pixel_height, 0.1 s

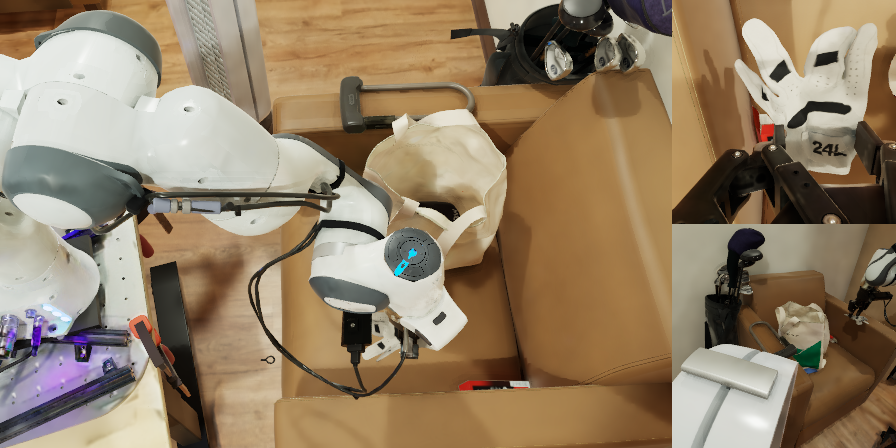R 112 1058 343, 7 100 4, 7 -5 100, 54. Camera 1112, -1 89 46, 100 1 0

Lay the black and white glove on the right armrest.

R417359076497493498461
